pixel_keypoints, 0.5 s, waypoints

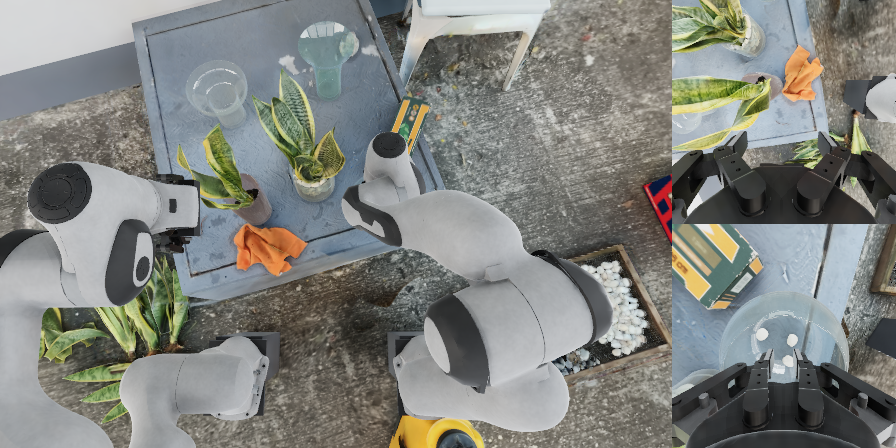R 118 -79 1037, 2 26 96, 44 86 -25, 25. L -303 -16 707, 0 6 100, 2 100 -6, 85. Camera 1394, -2 -26 -97

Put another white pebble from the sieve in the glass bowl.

R560423390550439403558460402
